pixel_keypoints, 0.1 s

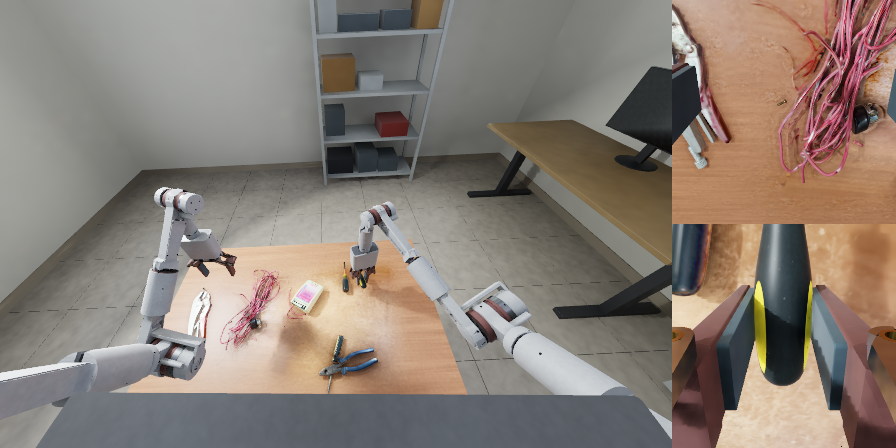R 96 210 853, 3 70 71, 96 -21 16, 24. L -376 164 746, 3 71 70, 100 -3 -2, 78. Base. Camera 816, -3 -71 -70

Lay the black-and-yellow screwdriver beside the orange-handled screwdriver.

R529556510525584512530582504 L370541500 B500500500
